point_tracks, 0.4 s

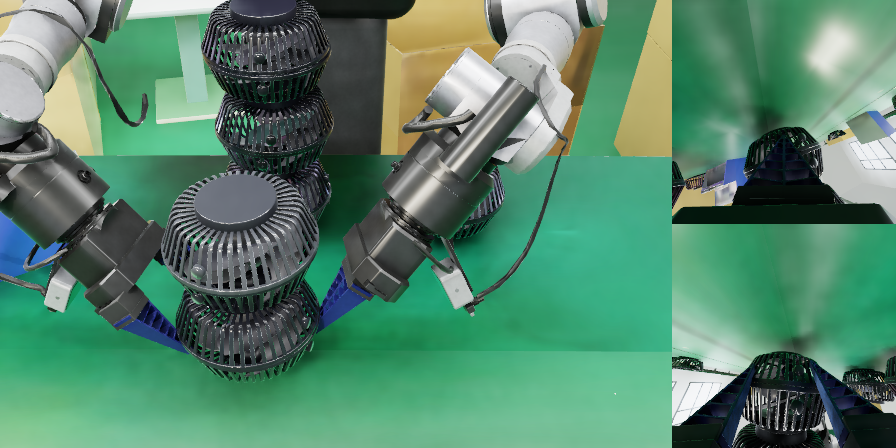R -147 104 730, 61 73 32, 17 -51 84, 78. L -18 107 724, -57 78 24, 10 35 -93, 0. Camera 596, 0 -77 -63
0: (117.3, 240.6, 0.692)
1: (180.9, 352.9, 0.689)
2: (212.5, 294.1, 0.772)
10: (386.8, 236.4, 0.696)
11: (320.1, 330.1, 0.715)
12: (318.6, 320.8, 0.733)

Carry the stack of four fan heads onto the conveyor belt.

0: (82.9, 249.1, 0.679)
1: (138.3, 368.5, 0.669)
2: (184.8, 308.6, 0.750)
10: (345.5, 255.2, 0.683)
11: (273.0, 350.9, 0.689)
12: (273.6, 343.3, 0.708)
